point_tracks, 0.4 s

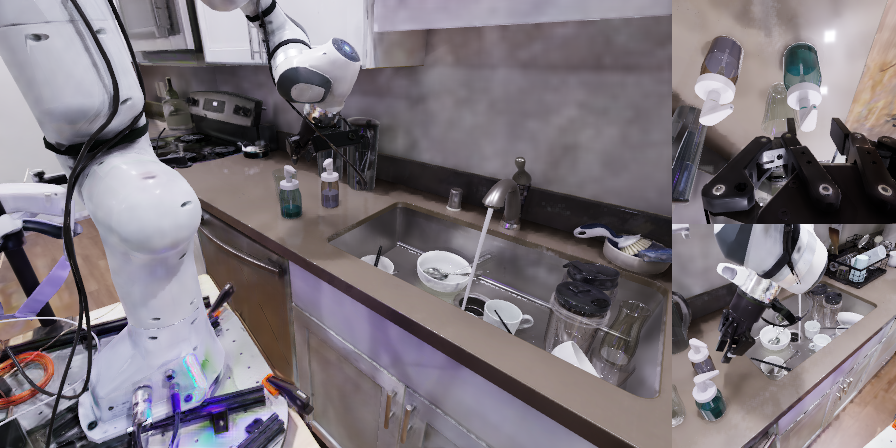R -99 -189 933, -35 49 80, -80 28 -53, 41. Camera 468, -1 -89 -46
0: (314.1, 128.0, 0.837)
1: (310.6, 156.4, 0.949)
2: (292.3, 160.1, 0.917)

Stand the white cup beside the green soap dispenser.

0: (331.6, 115.7, 0.791)
1: (326.7, 152.9, 0.892)
2: (310.3, 156.2, 0.860)
